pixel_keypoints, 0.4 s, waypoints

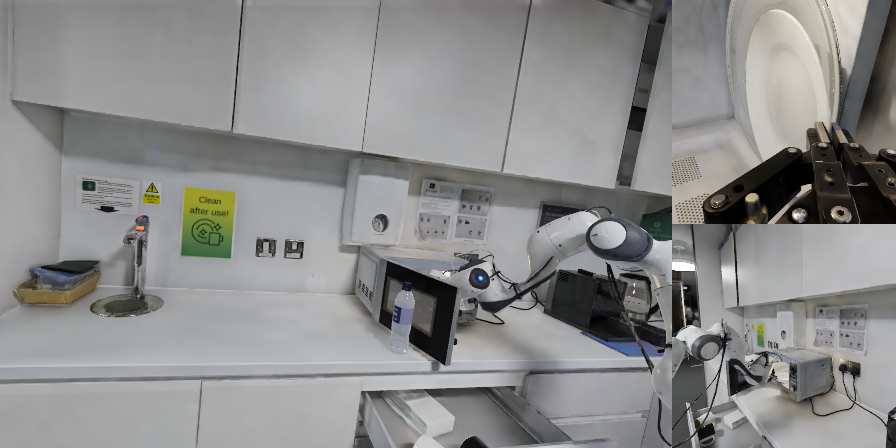R 322 316 1287, -36 43 82, 10 90 -43, 5. Camera 488, 12 -99 -10

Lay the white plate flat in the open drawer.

R600608498581614499582619503
